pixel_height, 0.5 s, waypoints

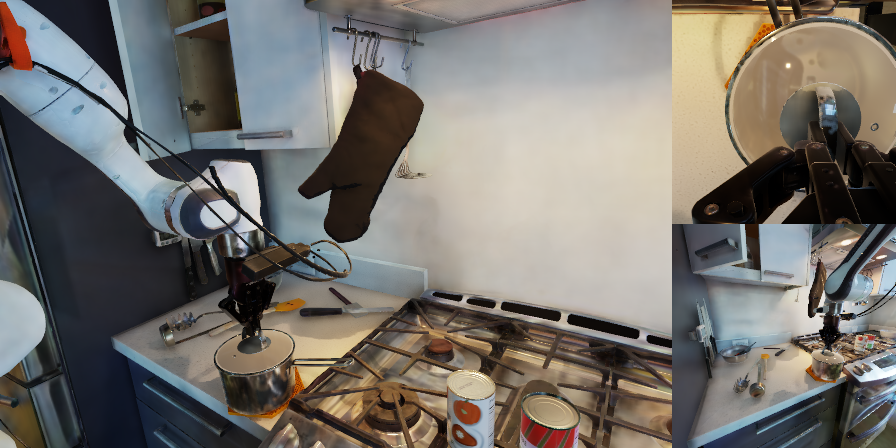R -204 408 751, -1 100 0, -61 0 -79, 13. Camera 568, -2 26 97, 100 8 0

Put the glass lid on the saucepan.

R252330159499499499487
